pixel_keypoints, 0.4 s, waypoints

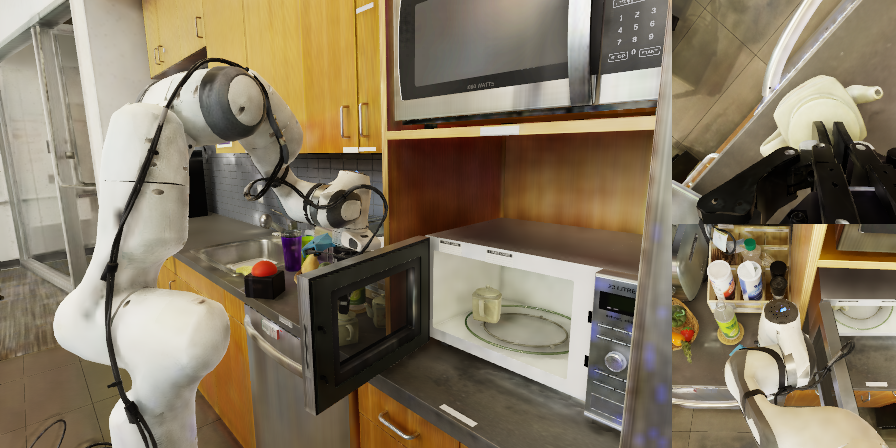R 22 213 1075, -6 98 19, 21 -18 96, 10. Camera 504, -4 -98 -19

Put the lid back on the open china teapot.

R511559497507628504508623495
